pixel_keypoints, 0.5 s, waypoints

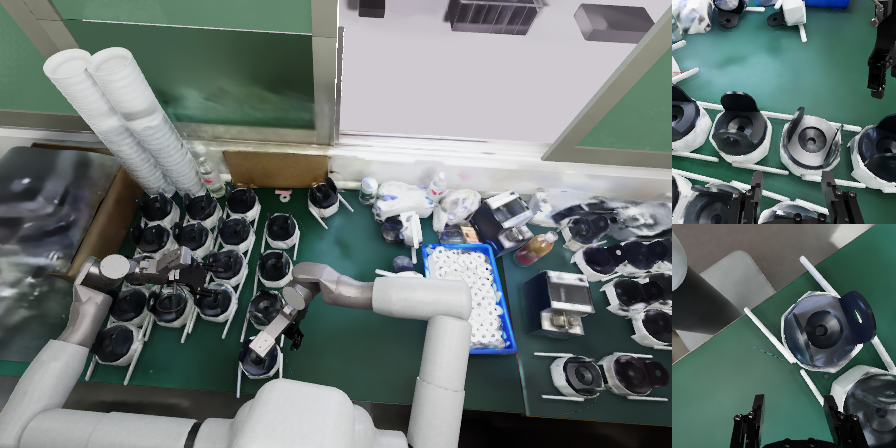R -146 328 965, -26 70 66, -78 -56 28, 55. L -338 163 972, 77 22 60, 11 87 -47, 55. Camera 1172, 2 -48 -88

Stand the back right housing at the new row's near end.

R501643480489692474476650489 L339577500382606498384565502
